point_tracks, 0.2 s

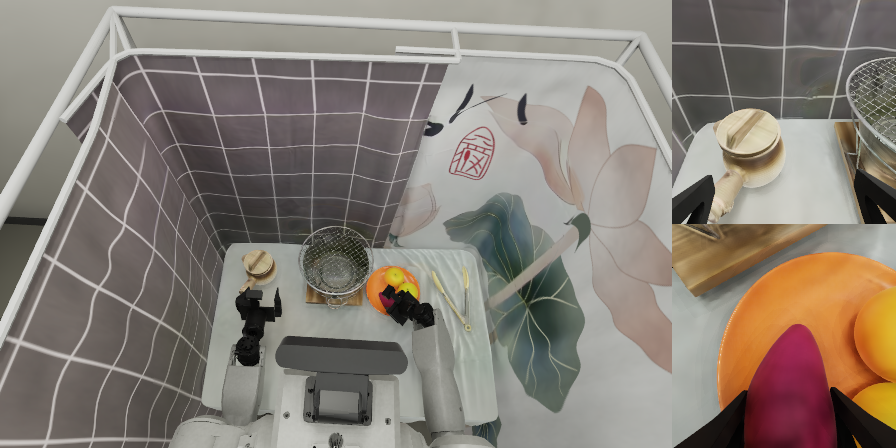R 200 286 1387, -41 -1 91, 62 -73 27, 51. L -230 211 1210, 4 -65 76, 100 5 -1, 89. Camera 1389, 2 -49 -87
0: (410.7, 310.4, 1.278)
1: (385.5, 311.0, 1.378)
2: (397.1, 295.5, 1.397)
10: (255.2, 323.2, 1.119)
11: (280.2, 291.9, 1.209)
12: (245.7, 290.0, 1.211)

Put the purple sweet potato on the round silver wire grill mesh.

0: (413.2, 311.0, 1.259)
1: (388.3, 310.3, 1.360)
2: (398.2, 297.0, 1.376)
10: (254.7, 323.4, 1.121)
11: (279.7, 292.2, 1.211)
12: (245.3, 290.2, 1.213)
